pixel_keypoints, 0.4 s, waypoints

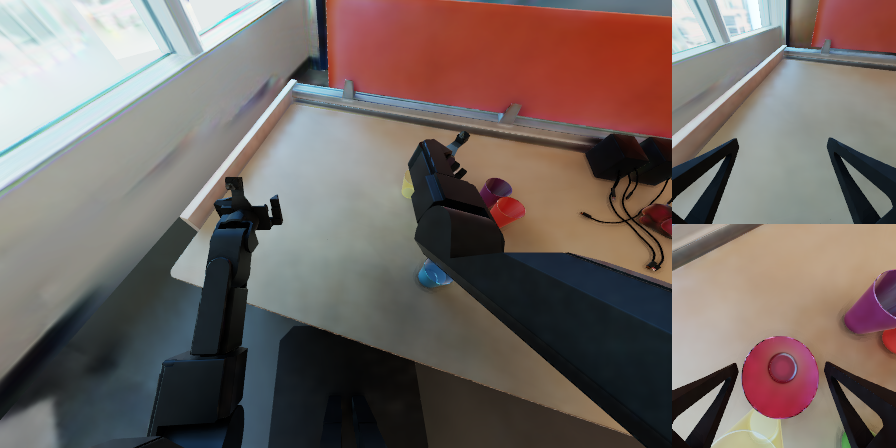R 353 -176 708, 51 6 86, 60 69 -41, 99. L -207 -65 553, -2 -61 80, 100 -2 0, 99. Base. Camera 612, -2 -50 -86

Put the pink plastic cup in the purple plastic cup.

R599408509589410508617440508 L407505500445463500399464500 B500500500
